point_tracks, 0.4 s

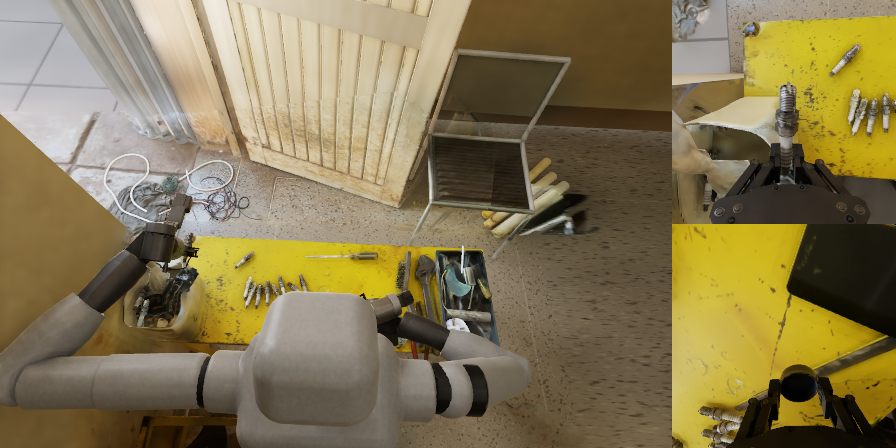R 78 275 1222, -18 21 96, 31 94 -15, 35. L -419 80 1044, -17 16 97, 98 15 15, 11. Camera 1284, 2 -44 -90
0: (369.6, 308.2, 1.107)
1: (357.3, 300.0, 1.227)
2: (362.7, 316.3, 1.218)
10: (175.1, 248.6, 0.927)
11: (191.6, 253.4, 1.046)
12: (180.0, 251.8, 1.042)

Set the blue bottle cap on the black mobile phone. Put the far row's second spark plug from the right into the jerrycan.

0: (378.4, 303.9, 1.115)
1: (367.8, 302.9, 1.231)
2: (370.0, 308.8, 1.227)
10: (152.3, 260.0, 0.894)
11: (167.9, 264.2, 1.012)
12: (160.0, 263.8, 1.008)
